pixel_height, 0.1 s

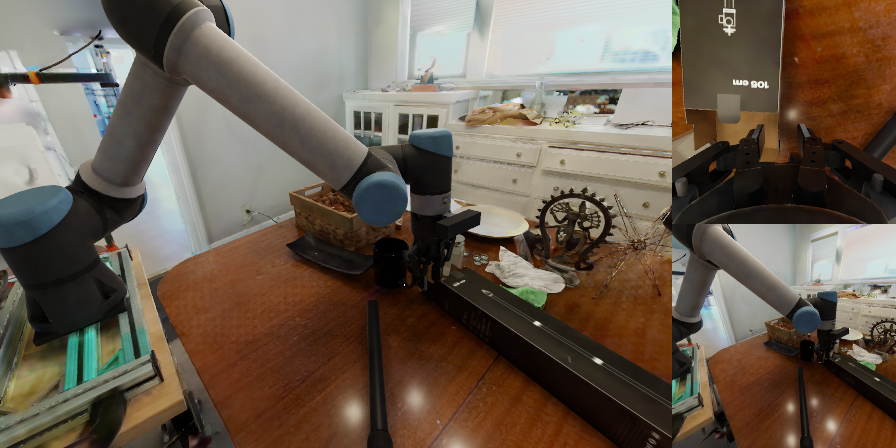R 177 402 521, 5 99 -9, -84 -1 -54, 35. Camera 462, -3 45 89, 100 6 0

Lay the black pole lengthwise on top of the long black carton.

R431262103500501500508
